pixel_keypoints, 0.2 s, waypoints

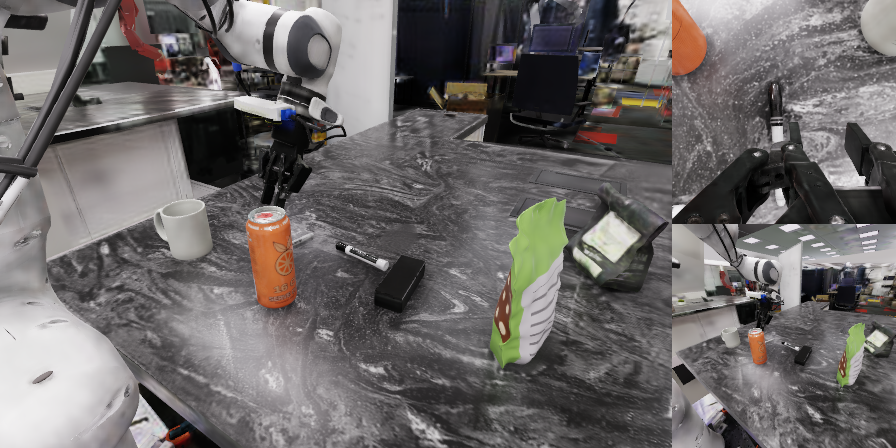R -125 -45 732, -31 94 16, -68 -33 65, 38. Camera 397, -3 -88 -47

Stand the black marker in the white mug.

R475386529465478515445464519
